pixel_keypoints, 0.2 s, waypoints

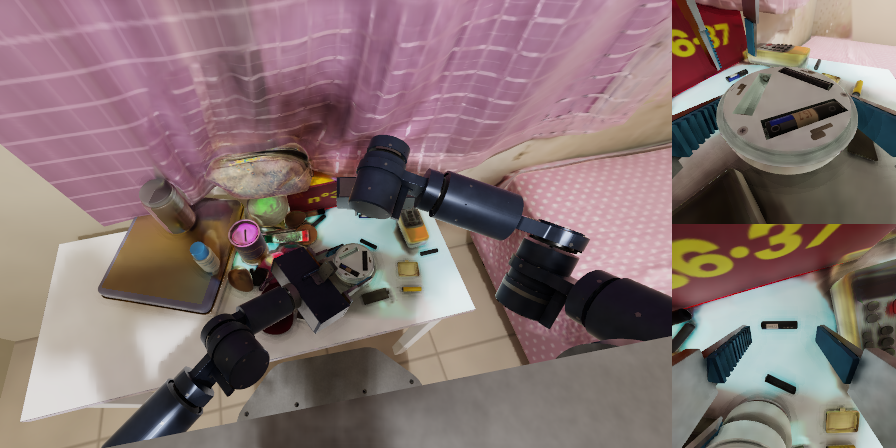R 84 -31 776, 2 26 97, 100 1 -2, 61. L 36 90 710, 74 -30 61, 61 68 -40, 91. Base. Head -10 60. Camera 701, 0 -50 -87

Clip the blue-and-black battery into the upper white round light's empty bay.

R537459514516483511549483513 L474594500529585505503538496 B500500500 E500499
